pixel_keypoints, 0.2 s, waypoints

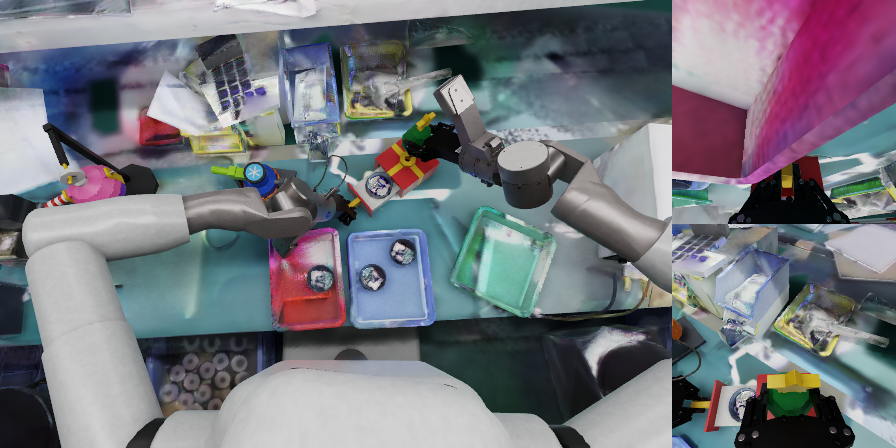R 172 -179 746, -44 -41 80, 80 -59 14, 50. L 32 -40 862, 42 -5 91, -61 -76 23, 12. Camera 855, -4 -27 -96

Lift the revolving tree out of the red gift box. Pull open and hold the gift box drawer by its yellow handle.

R624392500578375504588364496 L488482507505477507511487510
